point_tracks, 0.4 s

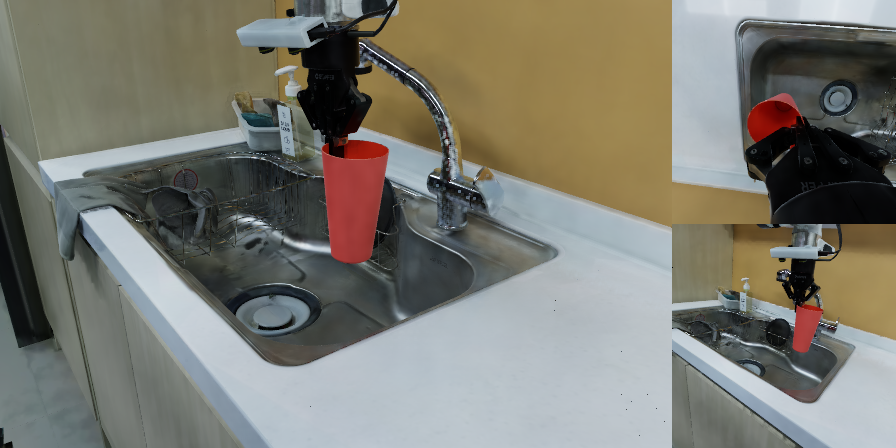R -1 -95 790, 5 94 34, -63 -23 74, 4. Camera 663, 0 -92 -40
0: (330.7, 62.2, 0.750)
1: (340.7, 155.2, 0.782)
2: (329.5, 152.7, 0.799)

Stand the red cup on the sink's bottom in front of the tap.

0: (312.6, 109.6, 0.809)
1: (324.8, 194.5, 0.837)
2: (316.8, 192.5, 0.852)
